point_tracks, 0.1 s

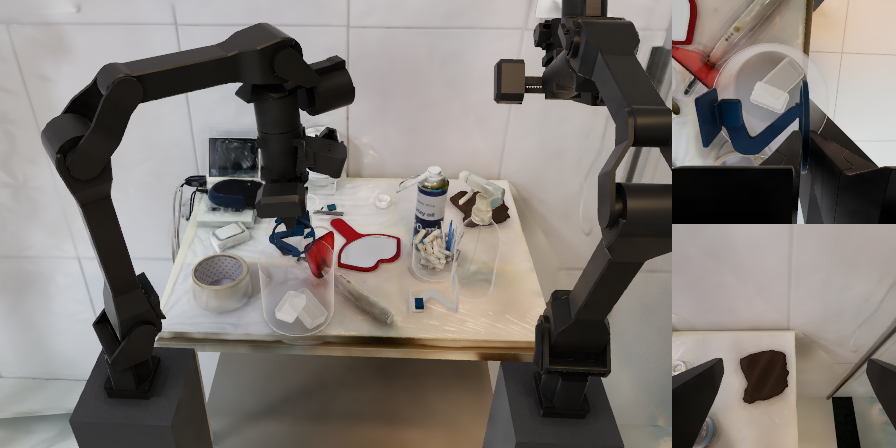R 329 -202 1032, 3 5 100, 100 3 -4, 86. L -64 -6 926, 7 84 53, 0 53 -85, 3. Camera 741, 0 -81 -59
0: (570.2, 73.8, 0.912)
1: (511.5, 94.7, 1.034)
2: (579.9, 96.1, 1.030)
10: (280.3, 142.3, 0.862)
11: (289.8, 224.3, 0.916)
12: (290.7, 215.8, 0.935)

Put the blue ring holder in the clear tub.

0: (570.2, 73.9, 0.912)
1: (511.6, 94.7, 1.034)
2: (579.9, 96.1, 1.030)
10: (281.4, 144.8, 0.855)
11: (291.4, 227.4, 0.908)
12: (292.1, 219.8, 0.926)
